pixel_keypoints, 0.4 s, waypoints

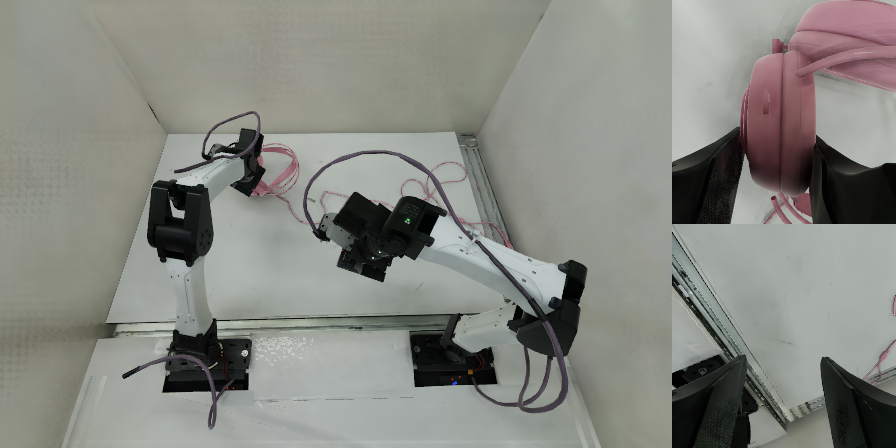R 86 75 703, -20 22 96, 31 -91 27, 59. L -271 -129 989, -38 1 92, 44 -87 19, 45. Camera 857, 0 -51 -86

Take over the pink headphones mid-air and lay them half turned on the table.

R557539500532576499542524501 L421431498418436494415444503
